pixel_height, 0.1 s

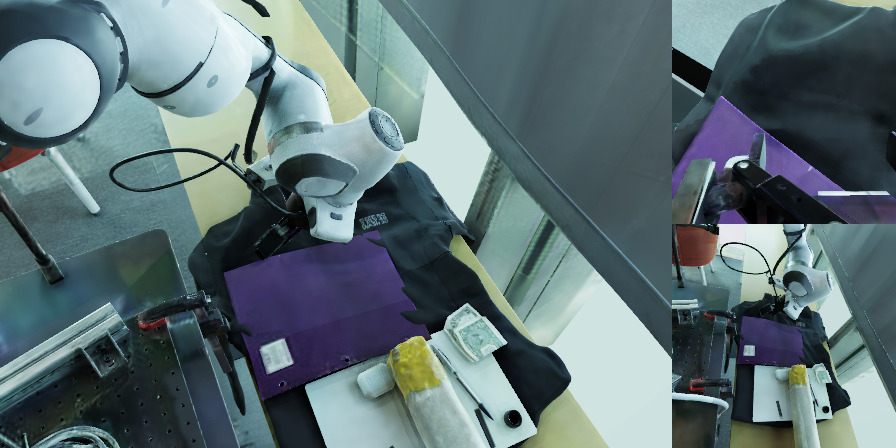R -109 815 551, -52 85 4, 53 29 80, 88. Camera 862, 0 81 59, 100 0 0

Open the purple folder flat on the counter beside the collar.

R276245045501500500501
